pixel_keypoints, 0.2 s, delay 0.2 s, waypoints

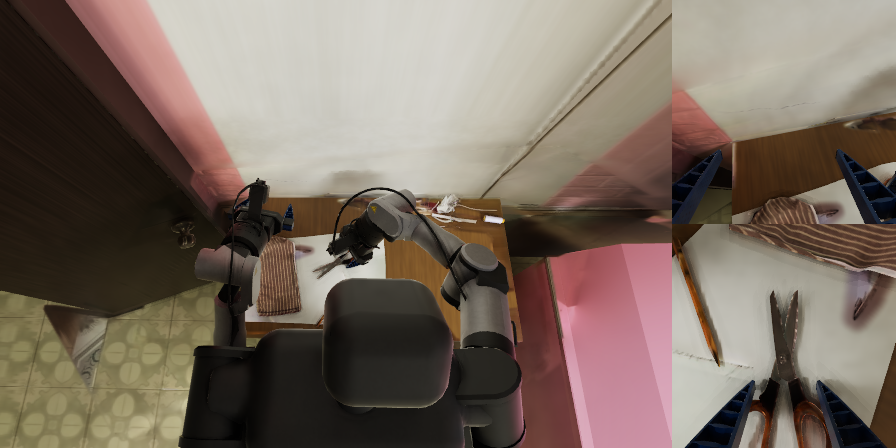R 23 100 1234, -42 52 74, -52 -81 28, 56. L -174 -51 1077, 15 -54 83, 98 18 -6, 101. Camera 1220, -1 -32 -95

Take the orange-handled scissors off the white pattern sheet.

R526522507513565507502538505
